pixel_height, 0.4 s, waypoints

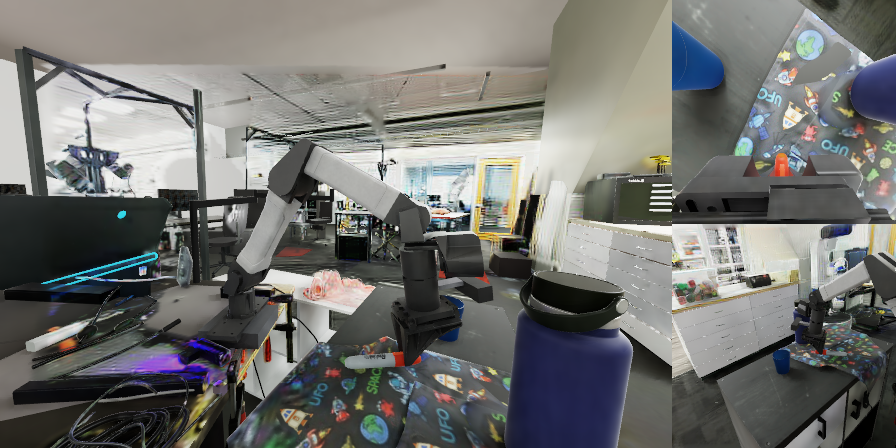R 127 276 383, 17 99 2, 11 1 -99, 18. Camera 319, 0 11 99, 100 -1 0

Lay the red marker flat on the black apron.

R401365023500500501495
